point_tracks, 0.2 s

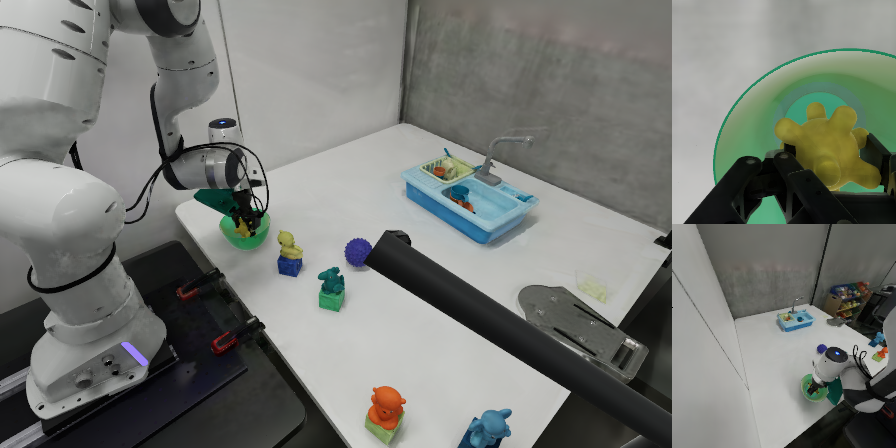R -279 20 1088, 0 78 63, -82 -36 45, 55. Camera 752, 0 -78 -63
0: (238.9, 198.4, 1.012)
1: (254.3, 235.0, 1.071)
2: (237.3, 226.0, 1.105)

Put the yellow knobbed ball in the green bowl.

0: (239.9, 202.6, 1.025)
1: (250.5, 236.1, 1.093)
2: (242.7, 231.9, 1.109)
